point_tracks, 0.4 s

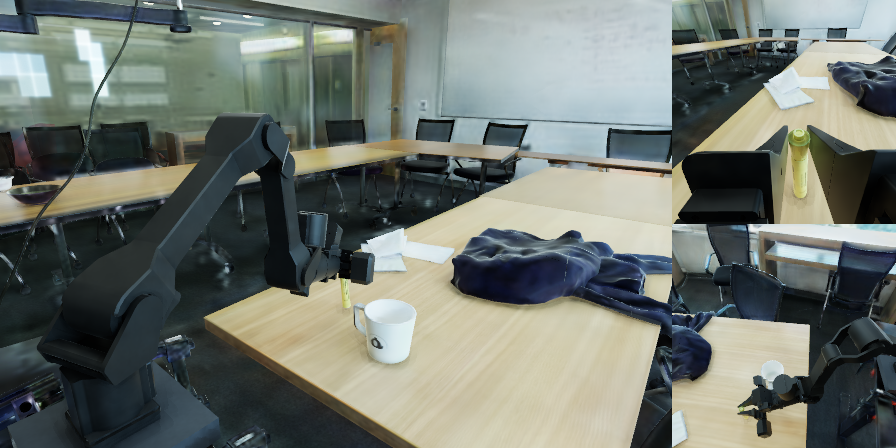R 13 79 922, 38 -1 92, 92 11 -38, 15. Camera 472, 0 -95 -30
0: (319.2, 265.8, 0.811)
1: (334.6, 259.0, 0.929)
2: (349.4, 261.3, 0.916)

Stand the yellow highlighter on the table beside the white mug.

0: (320.4, 266.6, 0.813)
1: (335.6, 261.7, 0.930)
2: (348.3, 264.5, 0.919)
